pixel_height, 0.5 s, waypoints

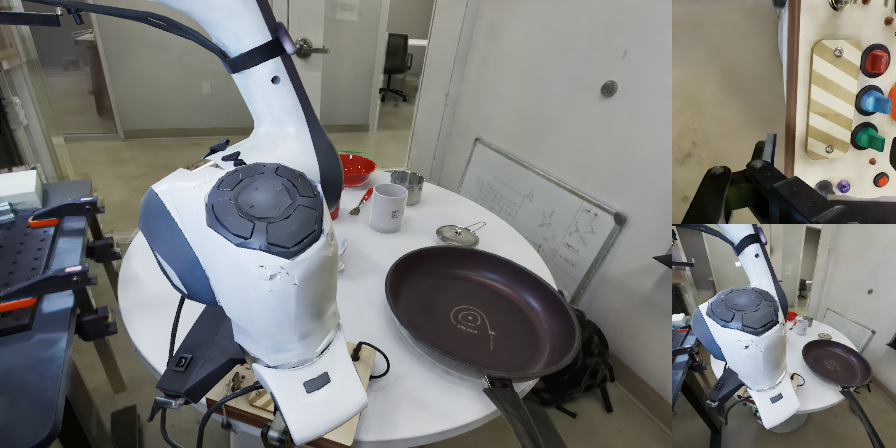R -9 434 289, 8 96 26, 28 -27 92, 81. Camera 474, 3 51 86, 100 -7 0

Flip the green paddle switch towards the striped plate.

R306404039500500500457
